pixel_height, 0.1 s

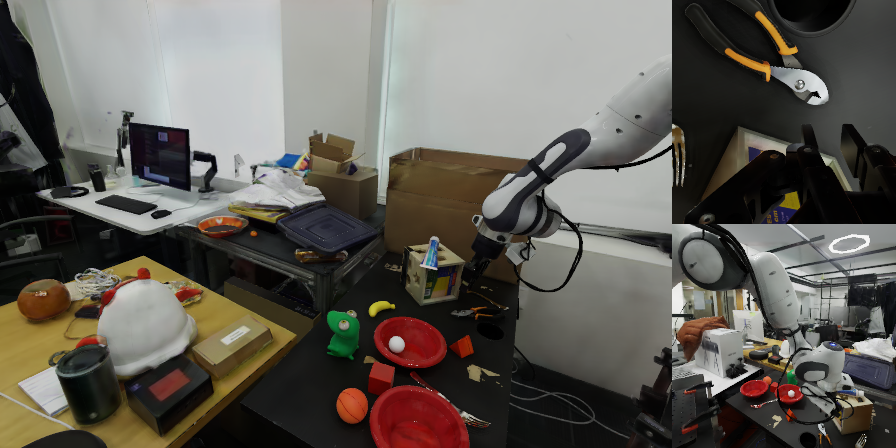R 392 512 817, -24 97 2, -71 -16 -69, 25. Camera 610, 1 37 93, 100 -2 0

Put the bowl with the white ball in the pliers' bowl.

R458290107491503501500
